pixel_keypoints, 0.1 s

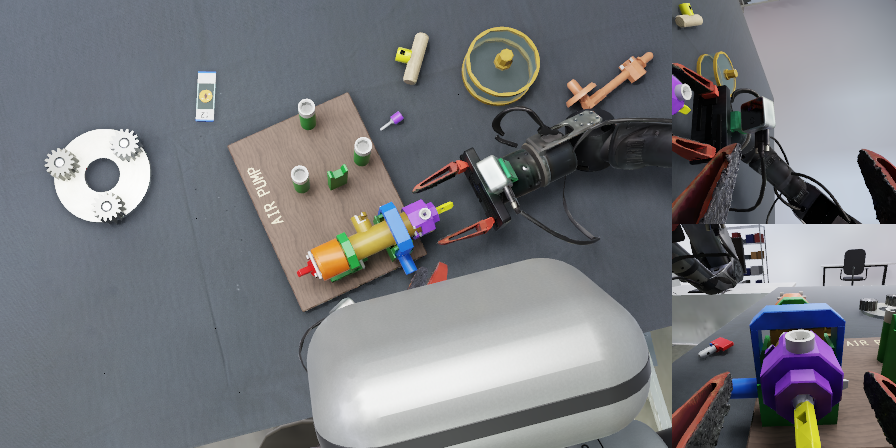R 132 -14 974, -91 42 -8, -42 -88 20, 67. L 108 59 829, 35 -92 20, 18 -15 -97, 61. Camera 1037, 0 -17 -98

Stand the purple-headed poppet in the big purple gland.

R686421499622522499590430499 L561731500608574497585583503
